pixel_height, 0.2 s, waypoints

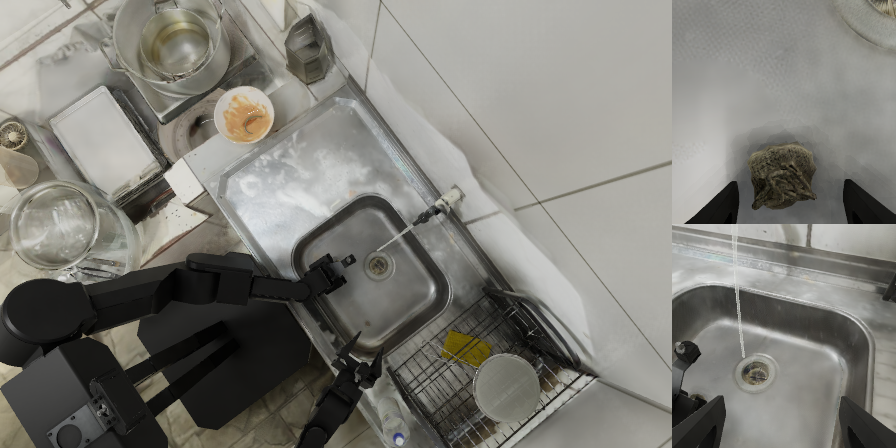R 80 1011 -193, 52 42 75, 82 0 -57, 63. L -6 1273 -15, 30 94 19, 53 0 -85, 57. Camera 1287, 0 99 10, 100 0 0

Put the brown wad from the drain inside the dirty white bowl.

R369344276499500500502 L336268020502501499501
